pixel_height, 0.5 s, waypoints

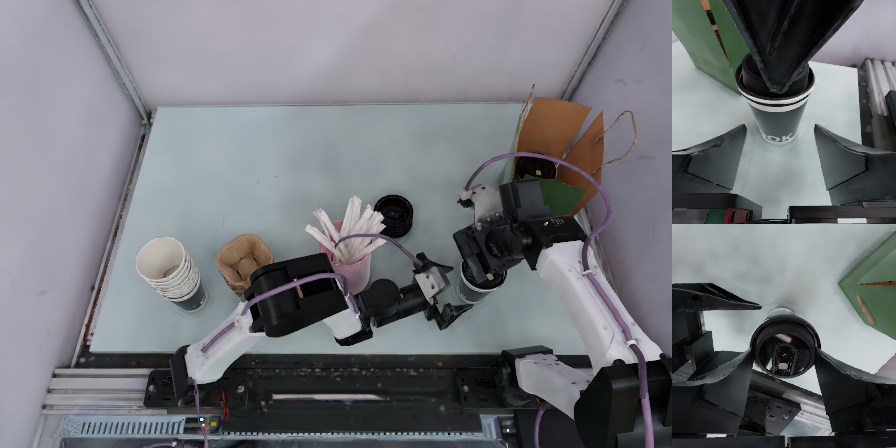R 272 826 390, -20 90 40, 88 -2 47, 71. L 230 889 364, 94 -4 34, 34 0 -94, 83. Camera 957, -2 86 50, 100 3 0

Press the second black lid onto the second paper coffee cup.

R485266127486503495497 L457286074501499498501
